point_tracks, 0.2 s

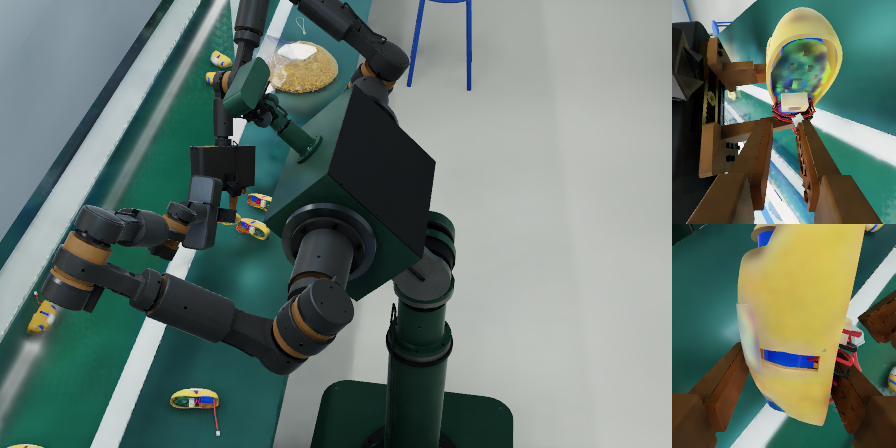R -240 -19 1944, -1 99 13, -76 8 -65, 36. L -254 -23 1896, 8 -1 100, -14 99 2, 12. Base. Camera 1331, 0 -79 -61
0: (223.3, 158.8, 1.928)
1: (234.6, 214.0, 1.962)
2: (212.7, 216.0, 1.926)
10: (201.3, 212.5, 1.776)
11: (213.2, 220.6, 1.896)
12: (215.3, 205.3, 1.896)
base: (0.000, 0.000, 0.000)

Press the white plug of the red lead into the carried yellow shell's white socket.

0: (223.3, 158.8, 1.928)
1: (233.2, 214.1, 1.960)
2: (214.0, 215.8, 1.928)
10: (201.8, 212.5, 1.777)
11: (213.6, 220.4, 1.897)
12: (215.7, 205.3, 1.897)
